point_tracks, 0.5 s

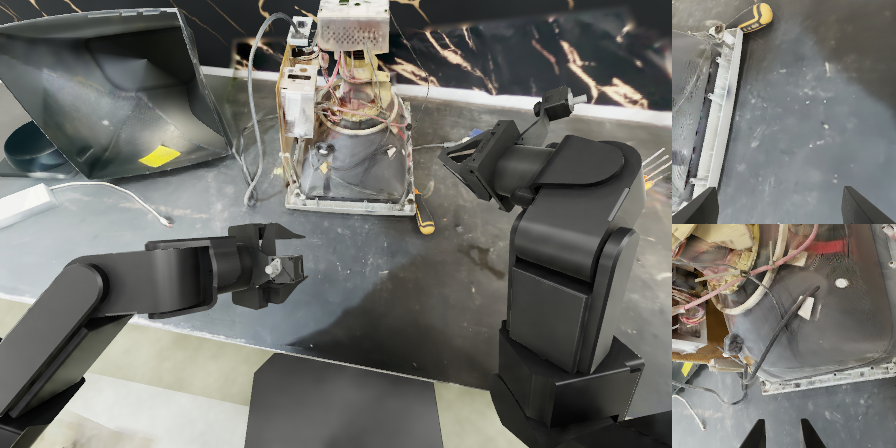R 162 -93 388, -44 -35 83, 70 45 56, 15. L -56 50 403, 67 -3 74, 7 100 -3, 55. Base. Camera 540, 0 -50 -87
0: (538.4, 175.6, 0.288)
1: (443.7, 151.6, 0.378)
2: (455.2, 165.8, 0.397)
10: (218.0, 269.5, 0.315)
11: (300.0, 282.8, 0.402)
12: (296.6, 232.1, 0.405)
base: (0.000, 0.000, 0.000)

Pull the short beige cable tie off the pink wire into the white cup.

0: (538.4, 175.6, 0.288)
1: (443.6, 151.3, 0.378)
2: (455.4, 166.0, 0.398)
10: (218.0, 269.6, 0.315)
11: (299.9, 283.0, 0.402)
12: (296.5, 232.0, 0.405)
base: (0.025, -0.001, 0.000)
